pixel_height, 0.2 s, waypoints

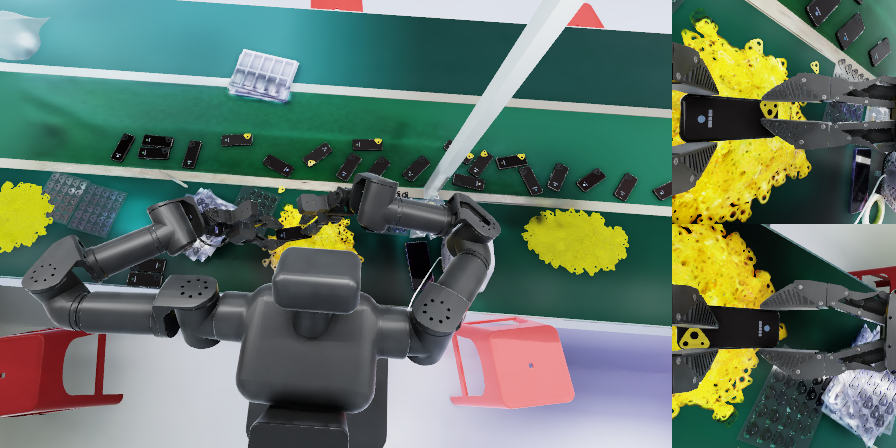R -84 1067 322, -53 84 -10, -18 0 98, 20. L -162 1077 297, 65 75 8, 18 -5 -98, 46. Camera 1178, 1 96 30, 100 -1 0

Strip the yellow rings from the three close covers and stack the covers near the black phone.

R315222138500500500495 L280235101500500500454
